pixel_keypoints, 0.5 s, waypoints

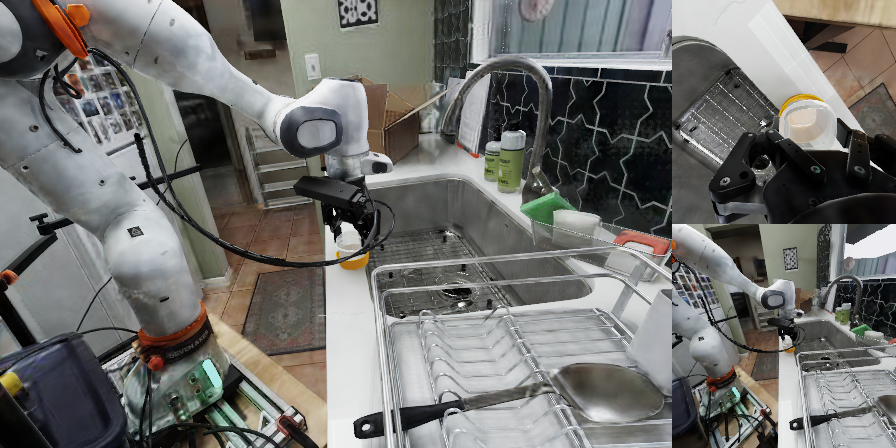R 35 49 765, 8 89 44, -76 -23 60, 73. Camera 676, -13 -89 -44

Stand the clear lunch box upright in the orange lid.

R512459503527538518506527492
